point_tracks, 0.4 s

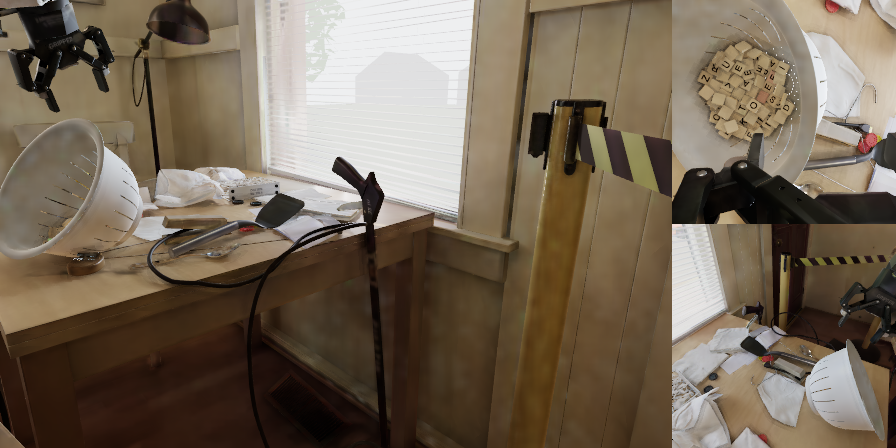R -435 -210 776, 0 76 65, 57 -54 62, 88. Camera 293, 0 -96 -28
0: (52.2, 28.1, 0.698)
1: (50.4, 113.3, 0.743)
2: (109.0, 89.8, 0.810)

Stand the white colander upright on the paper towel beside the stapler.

0: (46.8, 31.1, 0.683)
1: (47.2, 116.7, 0.736)
2: (111.0, 92.9, 0.792)
